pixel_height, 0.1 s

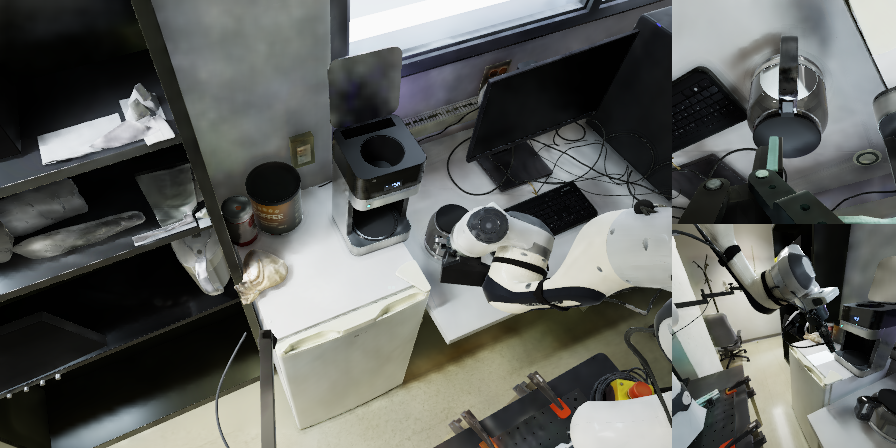R 305 1022 662, 8 90 44, -99 3 13, 70. Camera 1267, 0 81 58, 100 0 0

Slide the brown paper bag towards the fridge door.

R435263258491476499499
